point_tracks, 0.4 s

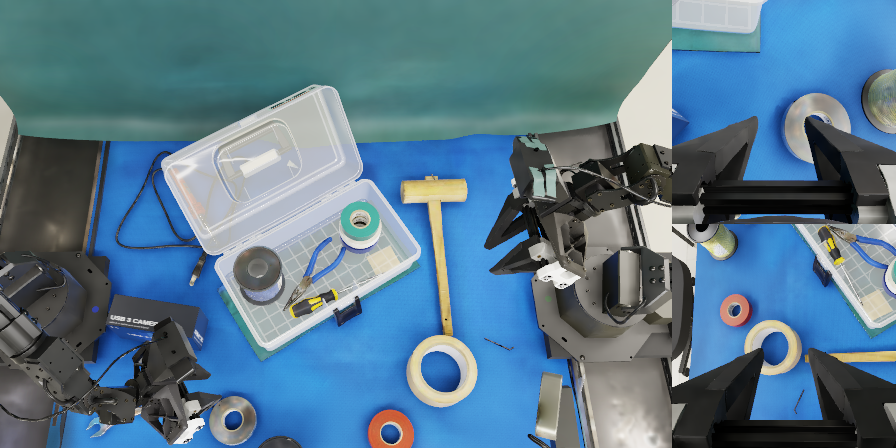R 207 41 768, -64 48 60, -3 -79 61, 33. L -195 250 910, 61 14 78, 51 68 -52, 35. Camera 1018, 2 -40 -91
0: (576.9, 209.3, 0.697)
1: (499.2, 272.3, 0.752)
2: (491.4, 239.0, 0.784)
10: (142.3, 393.1, 0.816)
11: (216.8, 401.3, 0.896)
12: (202.4, 371.9, 0.924)

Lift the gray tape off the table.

0: (577.0, 209.2, 0.697)
1: (499.5, 272.5, 0.752)
2: (491.6, 238.7, 0.784)
10: (136.0, 402.0, 0.823)
11: (211.3, 411.8, 0.900)
12: (197.6, 381.9, 0.930)
